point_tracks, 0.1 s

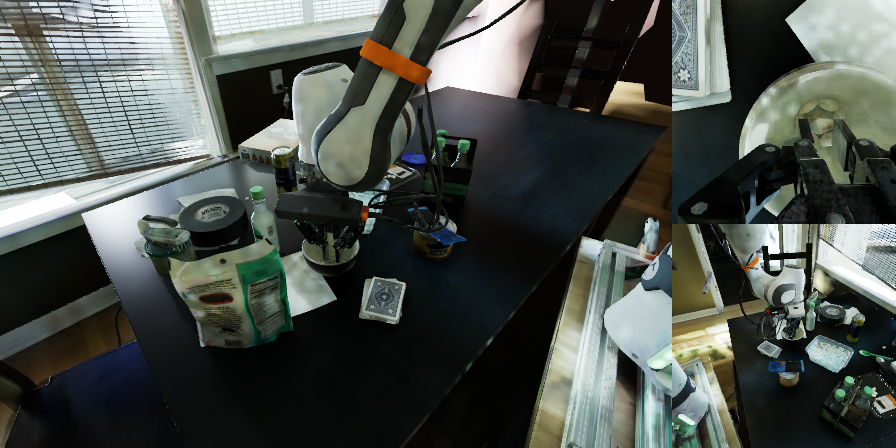R -8 62 657, 5 81 58, -97 -9 20, 22. Camera 480, -4 -81 -59
0: (328.7, 204.0, 0.588)
1: (342.3, 255.7, 0.653)
2: (322.2, 253.5, 0.662)

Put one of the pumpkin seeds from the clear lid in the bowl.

0: (328.8, 203.7, 0.590)
1: (337.6, 254.6, 0.658)
2: (326.2, 253.2, 0.662)
